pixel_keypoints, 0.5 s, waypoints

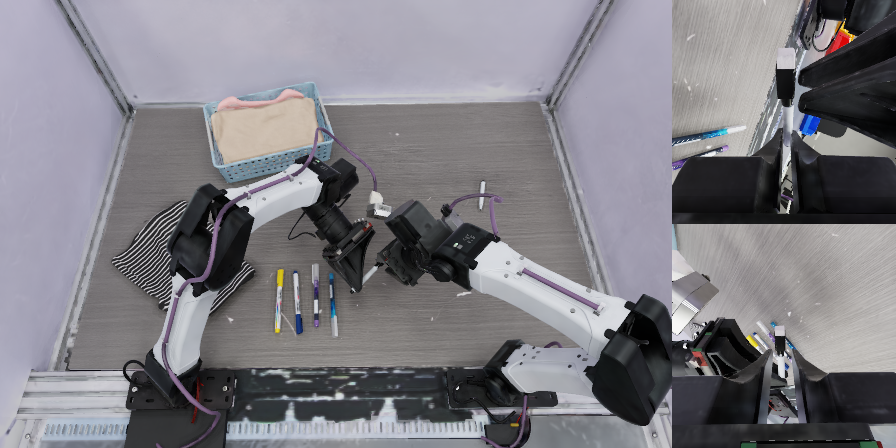R 99 73 892, -17 -1 99, 65 75 12, 24. L 42 113 891, 62 77 13, 34 -11 -93, 8. Camera 949, -2 -49 -87

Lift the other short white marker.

R580489469556478477577505473 L484518495523592506518592497
